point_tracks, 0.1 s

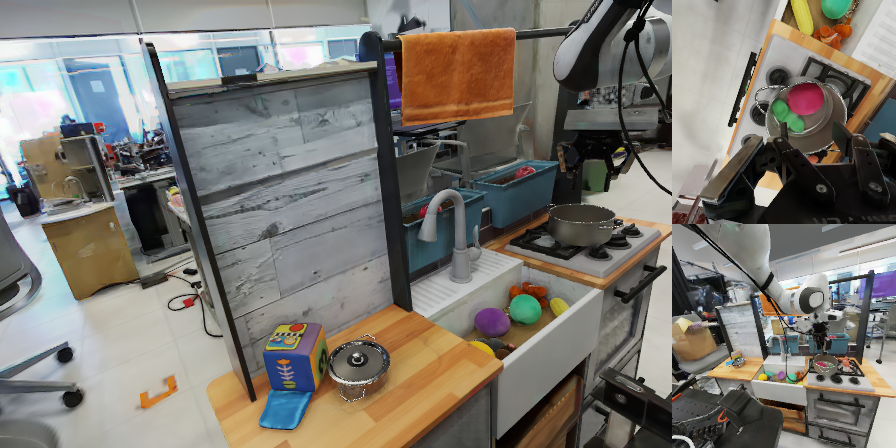R 551 -82 772, 15 89 43, -84 -12 53, 55. Camera 538, -14 -93 -33
0: (599.1, 130.8, 0.721)
1: (611.2, 187.3, 0.752)
2: (569.2, 185.2, 0.792)

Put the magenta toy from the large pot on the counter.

0: (591.5, 134.4, 0.737)
1: (603.1, 190.1, 0.768)
2: (562.5, 187.3, 0.809)
